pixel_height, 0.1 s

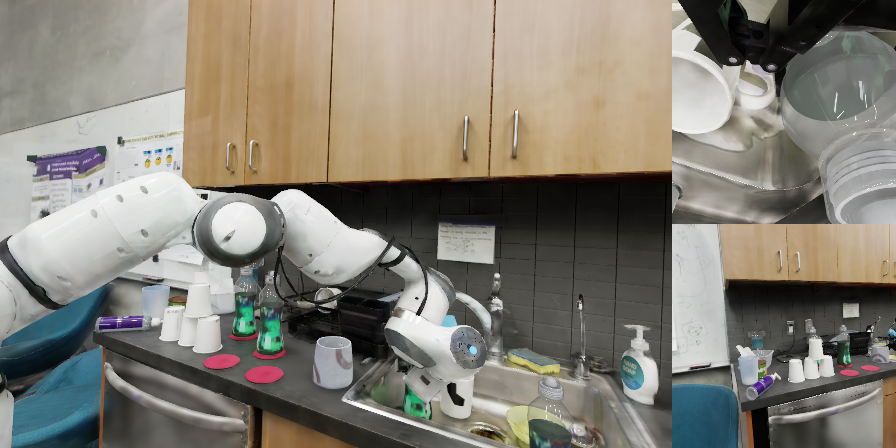R 226 369 856, -3 49 87, -100 0 -4, 68. Camera 499, 0 0 100, 100 -4 0

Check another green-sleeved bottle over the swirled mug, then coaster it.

R417348192500499503462
